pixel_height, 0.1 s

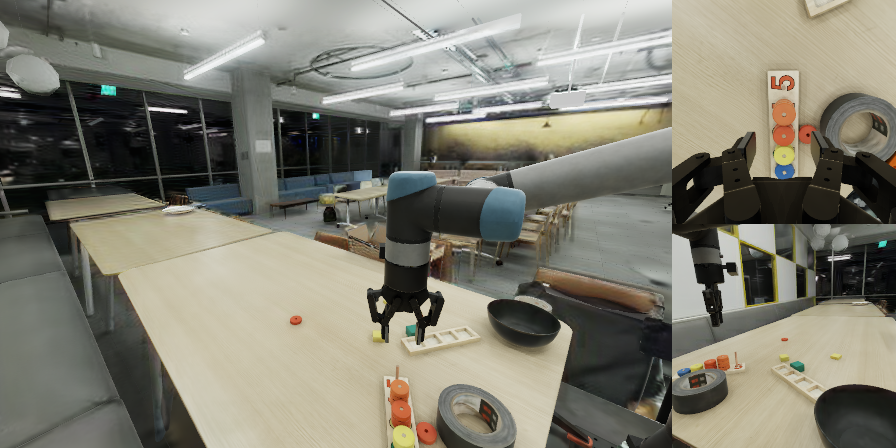R 121 336 444, 0 100 0, 99 0 -13, 50. Camera 511, 0 26 97, 100 1 0

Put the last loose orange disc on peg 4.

R402333178500500500501
